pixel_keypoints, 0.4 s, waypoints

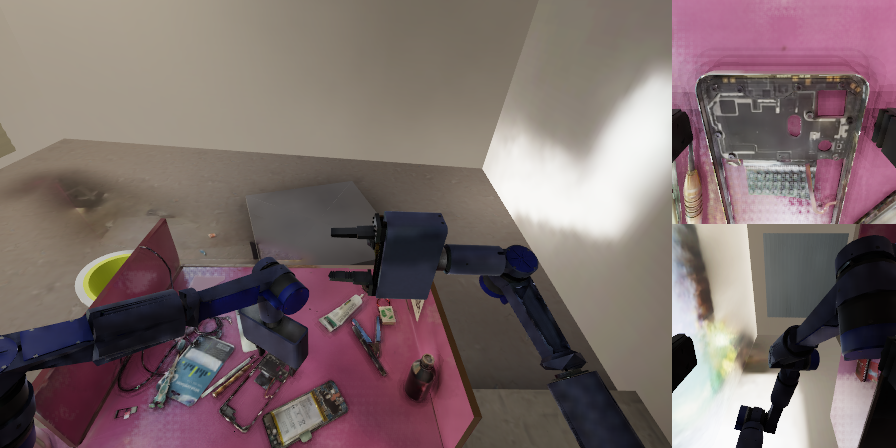R 4 49 496, -100 -3 -2, -4 80 59, 82. L -134 312 730, -4 81 59, 86 33 -39, 82. Base. Camera 710, 3 -81 -59

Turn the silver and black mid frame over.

R579551500504510503501581497 L438657504460722503425688503 B500500500
